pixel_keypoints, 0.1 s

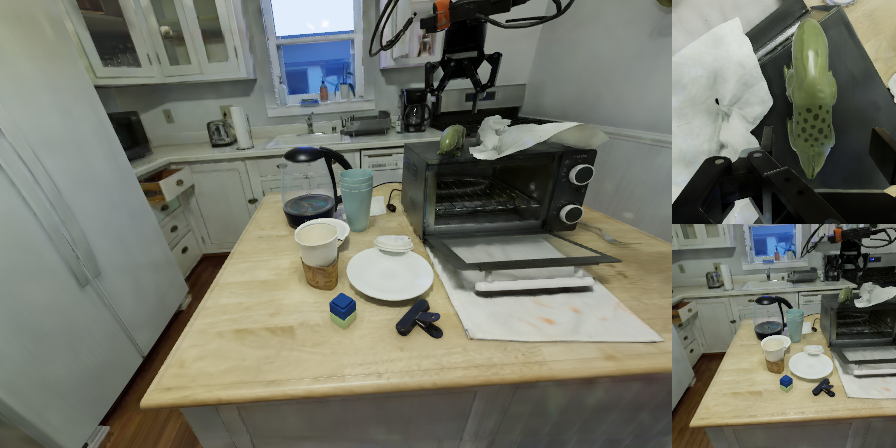R 263 -248 558, 8 89 45, -81 -21 54, 70. Camera 350, -7 -88 -46

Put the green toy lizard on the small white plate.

R627259518638353523599353515
